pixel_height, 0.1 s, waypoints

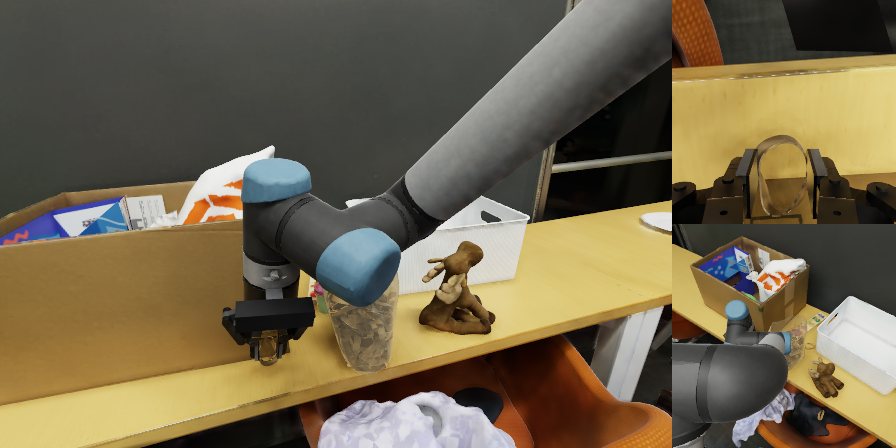R -121 354 420, -18 97 19, -96 -13 -25, 27. Camera 420, -1 34 94, 100 4 0

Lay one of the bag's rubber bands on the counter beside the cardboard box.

R267361044499502500473
